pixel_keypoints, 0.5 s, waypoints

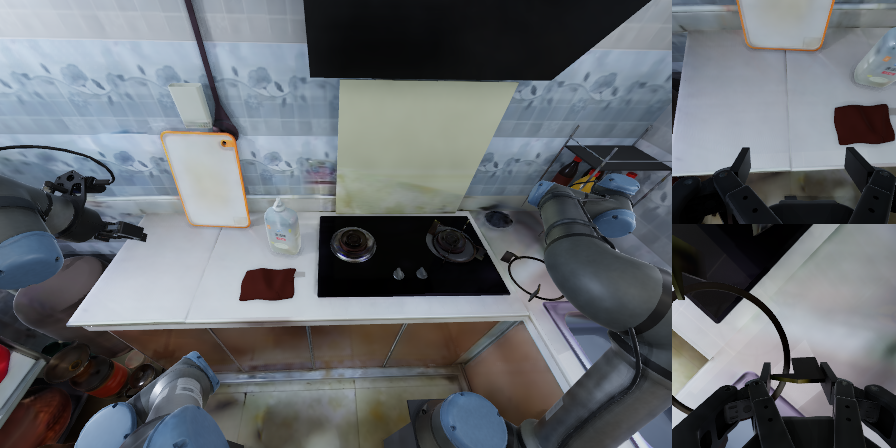R 767 107 910, -2 70 71, 68 -52 53, 50. L -527 36 644, 1 29 96, 100 0 -1, 88. Camera 1054, 2 -70 -71

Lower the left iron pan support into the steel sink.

R809581399778617417776606399
